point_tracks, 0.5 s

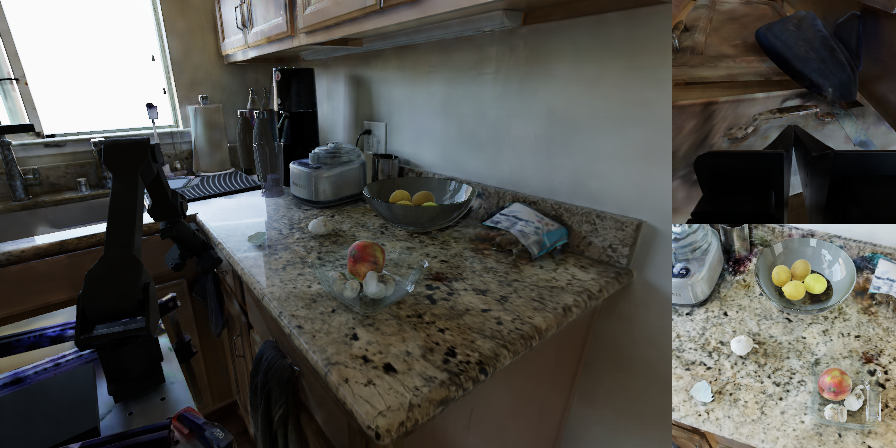R -354 104 1020, 30 55 78, -62 -50 60, 0. Camera 360, -3 -93 -36
0: (187.8, 238.4, 0.927)
1: (215.2, 262.0, 1.014)
2: (212.3, 258.2, 1.026)

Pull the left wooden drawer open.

0: (192.5, 244.1, 0.943)
1: (219.5, 267.5, 1.028)
2: (216.6, 263.9, 1.040)
